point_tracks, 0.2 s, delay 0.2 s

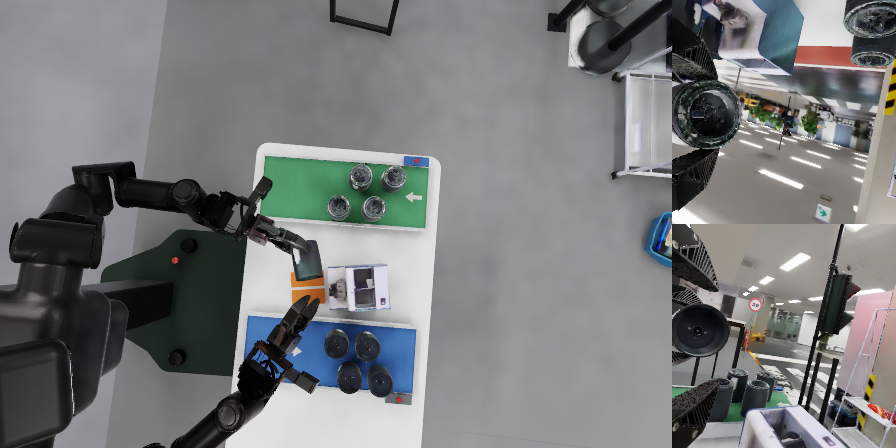R -45 163 992, 56 -82 10, 18 23 96, 94. L -60 76 1013, 90 43 1, 14 -27 -95, 69. Camera 1283, -1 -8 -100
0: (289.5, 331.7, 0.981)
1: (312.2, 288.6, 0.938)
2: (322.4, 292.0, 1.047)
10: (268.9, 233.6, 1.012)
11: (313.6, 250.7, 0.971)
12: (310.7, 257.6, 1.056)

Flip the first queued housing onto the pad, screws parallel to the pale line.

0: (289.1, 328.6, 0.977)
1: (311.4, 285.4, 0.932)
2: (321.9, 288.5, 1.041)
10: (268.7, 236.5, 1.009)
11: (312.7, 255.4, 0.986)
12: (311.2, 259.0, 1.032)
